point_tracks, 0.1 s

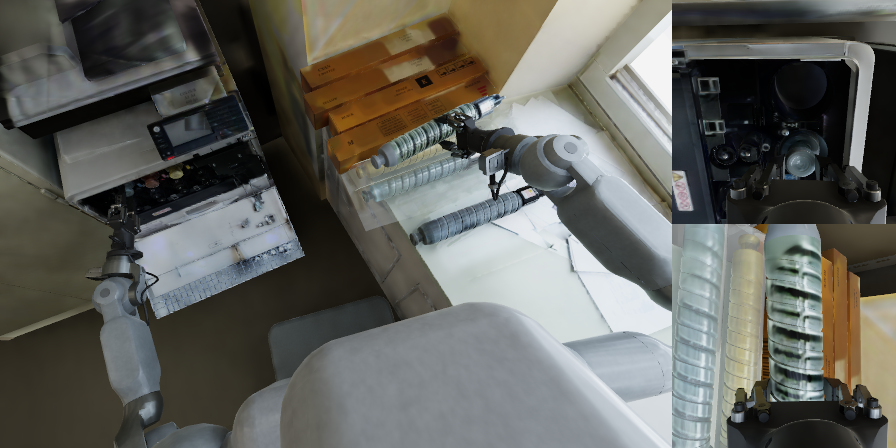R 254 -234 842, -42 -40 81, -29 -79 -54, 58. L -567 -88 912, -16 -92 35, 0 -35 -94, 34. Camera 839, 0 -35 -94
0: (473.7, 139.7, 0.744)
1: (439.6, 144.4, 0.863)
2: (435.5, 115.2, 0.821)
10: (123.9, 232.9, 0.870)
11: (120.5, 187.1, 0.887)
12: (132.1, 195.8, 0.937)

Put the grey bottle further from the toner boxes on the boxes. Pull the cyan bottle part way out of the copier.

0: (462.7, 120.3, 0.746)
1: (429.9, 122.8, 0.856)
2: (427.3, 108.4, 0.838)
10: (124.0, 232.9, 0.870)
11: (124.3, 189.9, 0.902)
12: (128.7, 193.1, 0.921)
